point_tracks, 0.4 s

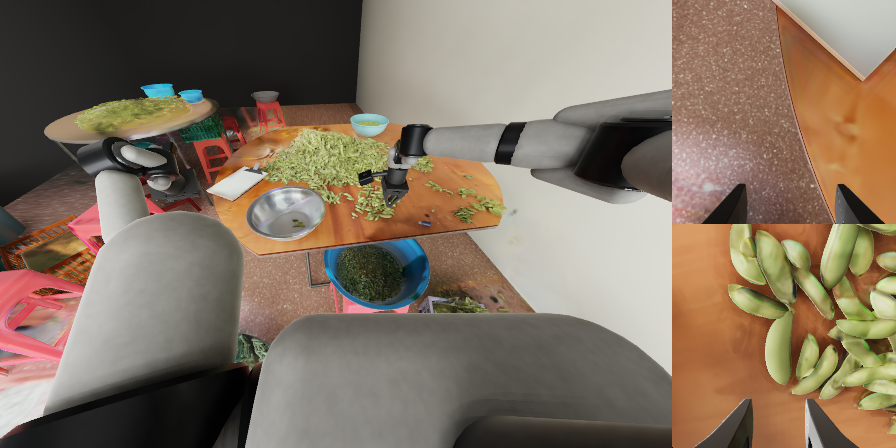R 176 -73 627, -1 68 73, 7 -73 68, 22. L -430 -93 561, -21 10 97, 94 -25 23, 37. Base. Camera 468, 0 -70 -72
0: (397.7, 170.1, 0.540)
1: (389.6, 206.3, 0.613)
2: (388.1, 198.2, 0.642)
10: (165.0, 179.5, 0.444)
11: (202.5, 191.0, 0.568)
12: (181.2, 194.9, 0.554)
base: (0.000, 0.000, 0.000)

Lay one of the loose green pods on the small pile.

0: (397.1, 173.7, 0.549)
1: (389.2, 209.1, 0.621)
2: (387.7, 200.7, 0.651)
10: (165.0, 179.7, 0.445)
11: (202.6, 191.0, 0.568)
12: (181.2, 195.0, 0.555)
